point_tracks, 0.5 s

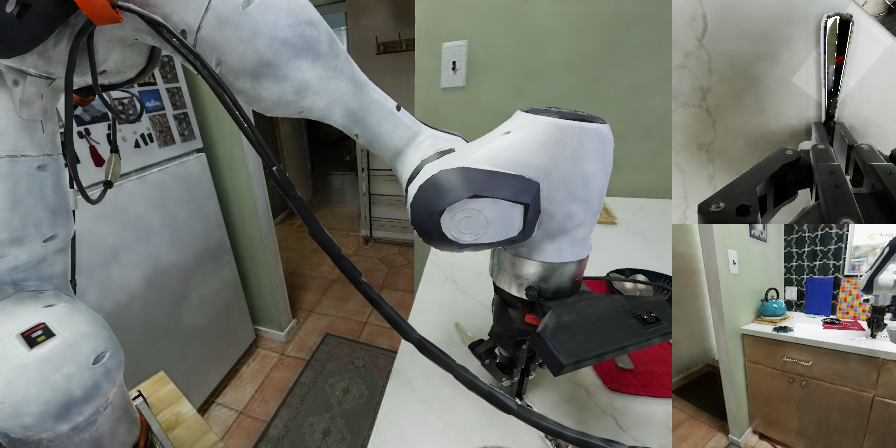R 234 213 435, 10 90 42, -97 19 -17, 12. Camera 410, -10 -90 -42
0: (526.4, 313.6, 0.384)
1: (524.0, 382.1, 0.437)
2: (502.7, 388.7, 0.432)

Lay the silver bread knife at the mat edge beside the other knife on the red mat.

0: (551.9, 272.6, 0.390)
1: (543.0, 346.7, 0.442)
2: (528.6, 348.9, 0.441)
